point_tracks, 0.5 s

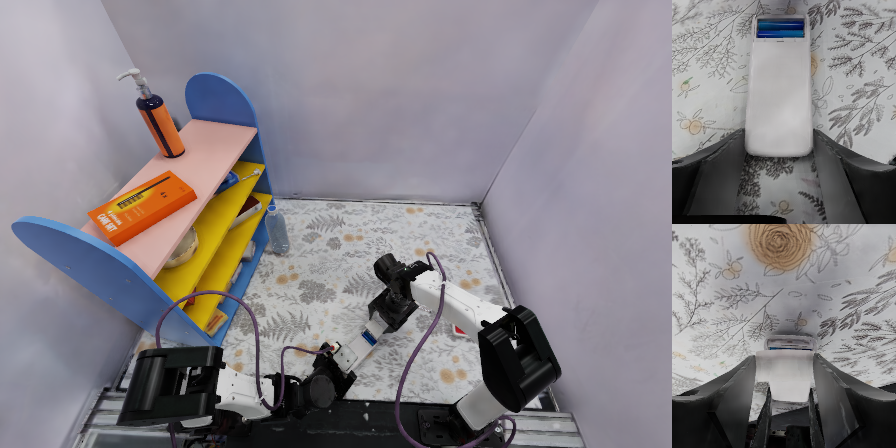R 127 280 817, -7 59 81, 68 62 -40, 46. L 21 379 776, 64 -20 74, 69 57 -44, 54. Camera 859, 1 -64 -77
0: (389.6, 307.6, 0.720)
1: (372.1, 313.9, 0.830)
2: (389.1, 331.4, 0.804)
10: (312.9, 392.7, 0.686)
11: (353.7, 375.2, 0.759)
12: (334.4, 353.8, 0.792)

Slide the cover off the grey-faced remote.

0: (412.9, 316.4, 0.689)
1: (394.8, 314.4, 0.807)
2: (409.1, 330.2, 0.789)
10: (312.9, 392.7, 0.686)
11: (351.9, 373.1, 0.762)
12: (336.2, 355.7, 0.789)
